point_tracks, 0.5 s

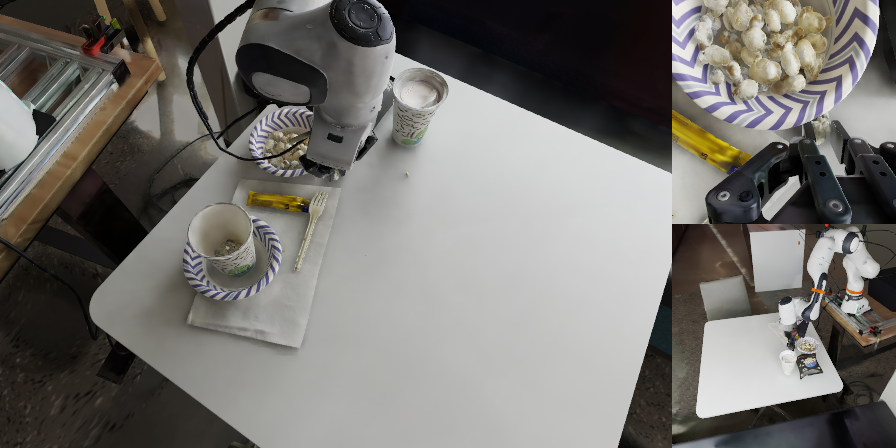R -2 -93 763, -8 35 93, 88 -42 23, 21. Camera 653, 1 -46 -89
0: (341.4, 134.9, 0.651)
1: (325.0, 176.0, 0.758)
2: (345.1, 166.9, 0.768)

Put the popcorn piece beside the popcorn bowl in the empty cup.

0: (343.8, 124.0, 0.625)
1: (327.0, 168.1, 0.733)
2: (347.3, 159.0, 0.742)
